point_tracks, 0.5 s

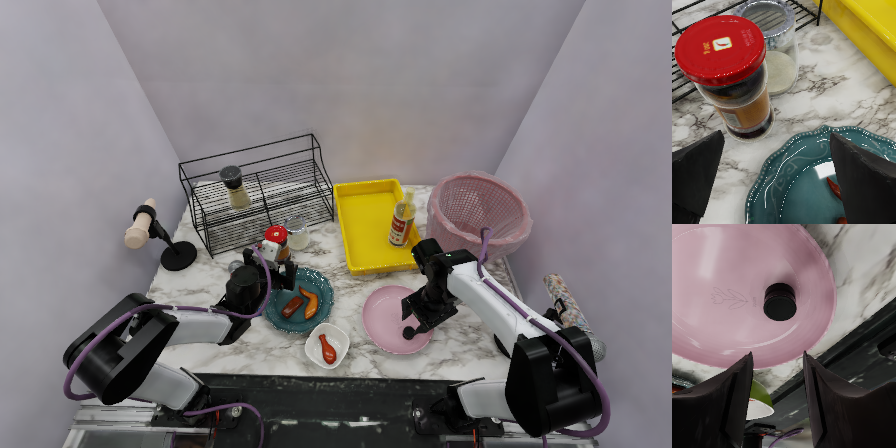R 197 252 774, 0 64 77, 49 67 -56, 42. L -159 109 871, 30 -60 74, 95 24 -19, 87. Camera 846, 0 -63 -78
0: (423.5, 302.1, 0.682)
1: (405.7, 312.8, 0.791)
2: (421.2, 333.4, 0.757)
10: (260.4, 294.4, 0.782)
11: (297.8, 267.1, 0.861)
12: (263.7, 257.2, 0.880)

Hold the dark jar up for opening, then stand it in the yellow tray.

0: (423.5, 302.1, 0.682)
1: (405.8, 312.9, 0.791)
2: (421.1, 333.3, 0.757)
10: (248.5, 294.8, 0.785)
11: (287.9, 267.5, 0.860)
12: (254.3, 256.9, 0.883)
